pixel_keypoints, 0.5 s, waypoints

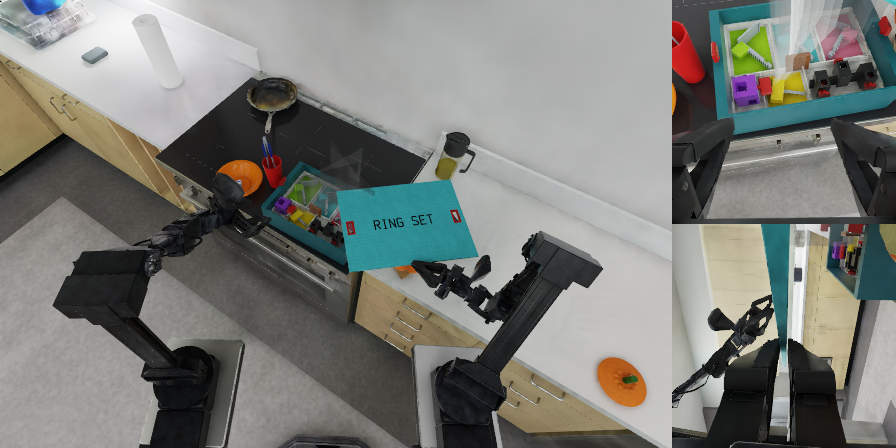R 211 106 951, -80 -51 30, 0 51 86, 5. L -214 -35 987, 54 -20 82, 74 58 -34, 78. Camera 1082, 1 -51 -86

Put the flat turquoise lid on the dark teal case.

R542561555513514567513519559 L388493500434496500411466500
